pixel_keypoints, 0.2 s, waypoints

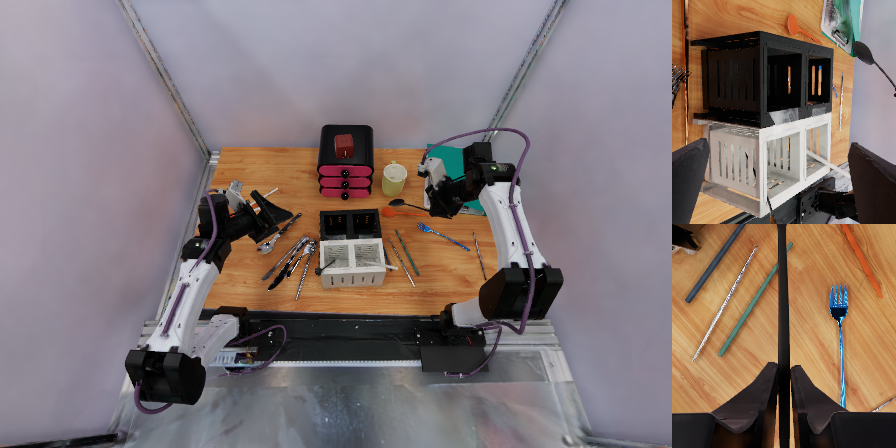R 279 -39 861, -44 13 89, 61 -68 41, 7. L -153 -9 837, 60 -38 71, 57 -43 -70, 84. Camera 943, -2 -52 -86

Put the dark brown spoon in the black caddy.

R622463439590483454593476450 L411521500
